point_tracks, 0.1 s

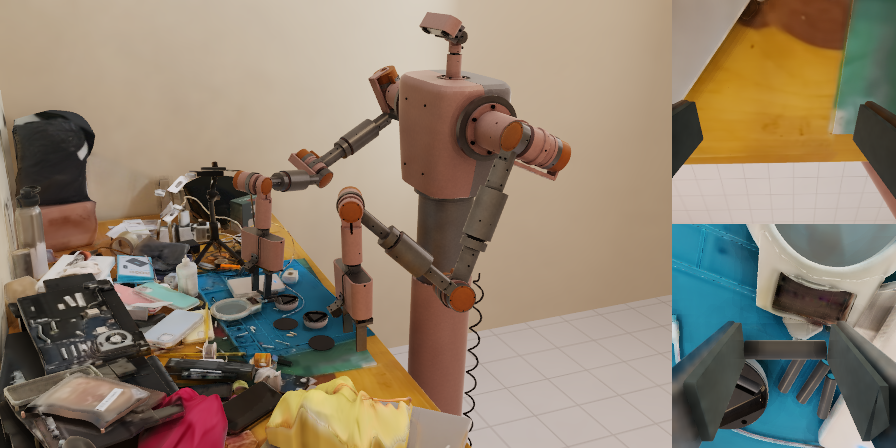R -204 177 1917, -6 96 29, -72 -24 65, 42. L 41 245 1534, 4 94 35, -31 -32 90, 78. Camera 881, 0 -94 -34
0: (262.4, 247.3, 1.882)
1: (268.7, 292.3, 1.897)
2: (253.9, 285.6, 1.937)
10: (353.1, 286.2, 1.492)
11: (347.3, 325.9, 1.578)
12: (362.2, 346.6, 1.490)

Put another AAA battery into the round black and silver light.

0: (278.2, 246.4, 1.887)
1: (287.0, 289.8, 1.911)
2: (269.2, 285.4, 1.936)
10: (353.1, 286.0, 1.490)
11: (347.2, 325.8, 1.575)
12: (362.1, 346.6, 1.487)
